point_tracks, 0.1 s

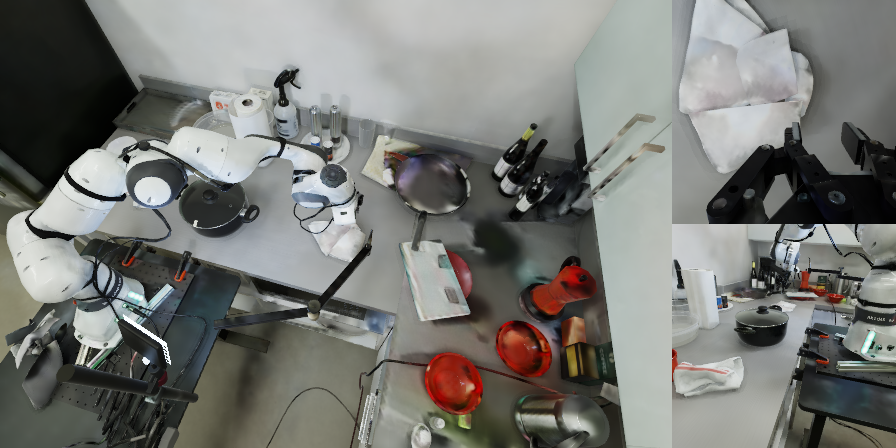R 58 -28 1194, 19 29 94, 65 -75 11, 44. Camera 1140, 0 -51 -86
0: (346.9, 204.6, 1.081)
1: (346.4, 222.8, 1.190)
2: (357.8, 209.6, 1.197)

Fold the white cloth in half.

0: (352.0, 208.6, 1.119)
1: (351.6, 225.9, 1.228)
2: (362.5, 212.8, 1.234)
